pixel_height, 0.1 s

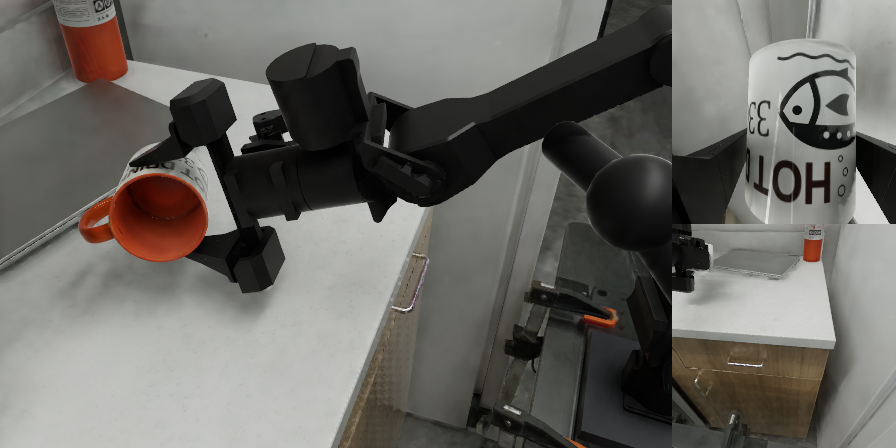R -159 354 441, -95 29 13, 26 94 -23, 79. Camera 644, 0 65 76, 100 0 0

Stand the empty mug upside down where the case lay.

R127218289555483499486
